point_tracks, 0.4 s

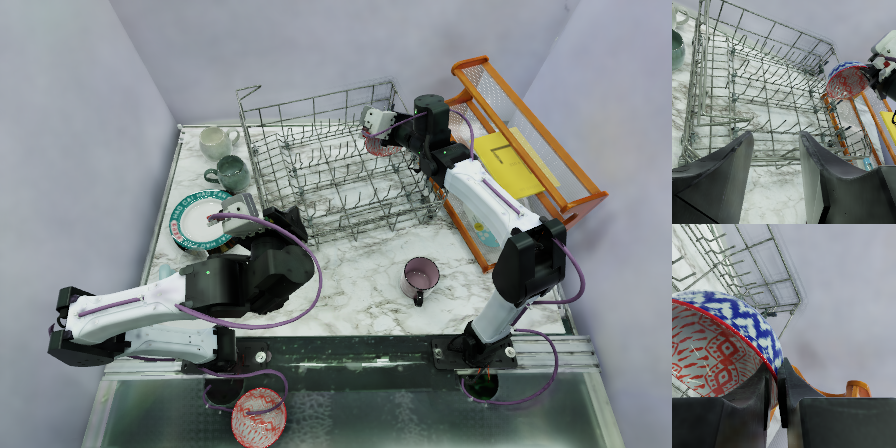R 145 -258 909, -44 -55 71, 28 -83 -48, 7. L -99 -20 692, -5 -82 57, 87 -32 -39, 39. Camera 956, 1 -50 -87
0: (424.5, 138.5, 0.824)
1: (392.9, 124.8, 0.915)
2: (396.8, 114.2, 0.903)
10: (280.9, 270.6, 0.624)
11: (296.3, 208.1, 0.680)
12: (270.7, 218.5, 0.703)

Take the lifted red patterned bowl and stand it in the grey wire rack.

0: (419.9, 126.5, 0.881)
1: (389.3, 111.5, 0.964)
2: (391.7, 104.0, 0.954)
10: (280.0, 269.8, 0.621)
11: (295.5, 207.0, 0.677)
12: (269.9, 217.7, 0.701)
